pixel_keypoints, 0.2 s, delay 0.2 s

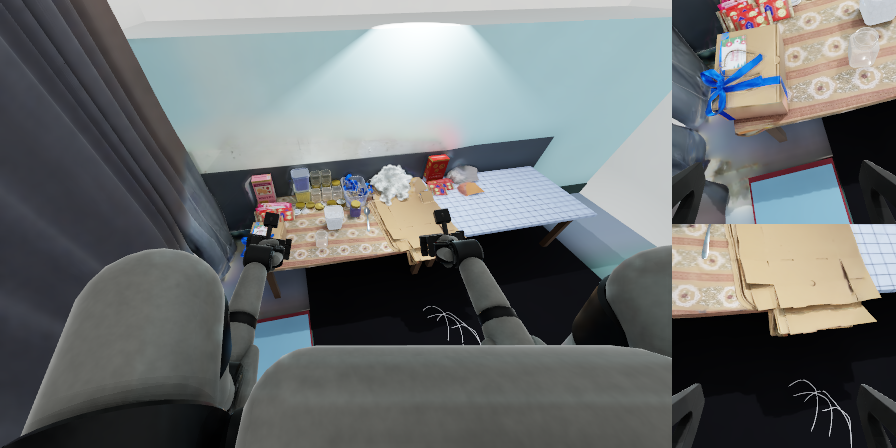R 345 59 810, 12 -5 99, 98 -14 -13, 89. L -221 69 812, -13 -5 99, 98 15 13, 89. Base. Camera 1004, -1 -69 -72

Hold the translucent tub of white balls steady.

R612533500 B519508494
